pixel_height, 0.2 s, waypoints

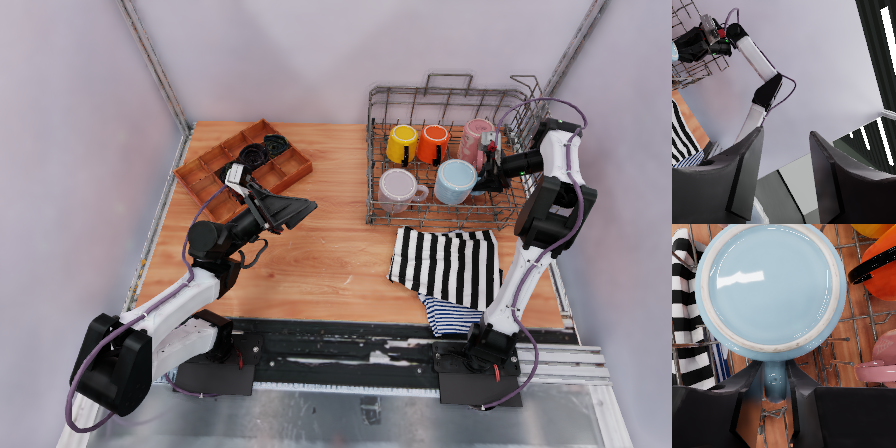R 372 801 615, -76 61 20, 22 -5 97, 16. L -63 592 410, 81 -39 45, -20 -89 -41, 43. Camera 928, -1 85 52, 100 1 0

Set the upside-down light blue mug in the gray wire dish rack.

R474193097495496496484 L306203336500500500499
